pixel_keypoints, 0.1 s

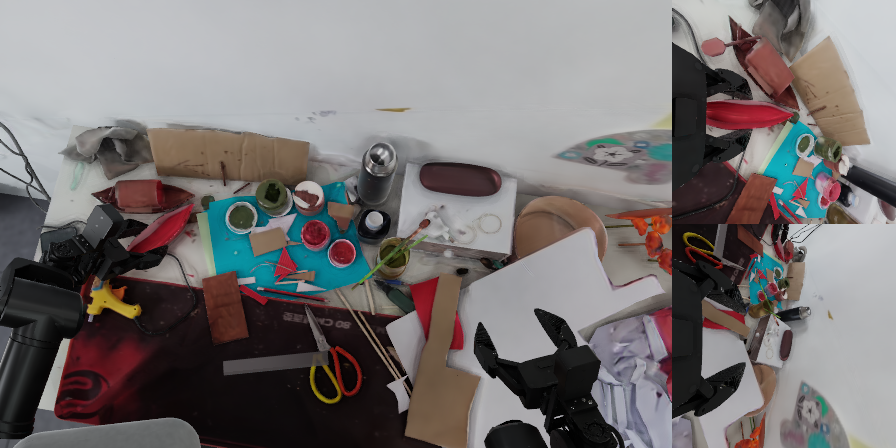R 281 148 971, -21 -60 77, 97 -21 9, 92. L -376 30 1226, 44 -20 87, 69 70 -19, 53. Camera 1207, 0 -26 -96

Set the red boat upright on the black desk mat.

L277540488332537489311503488
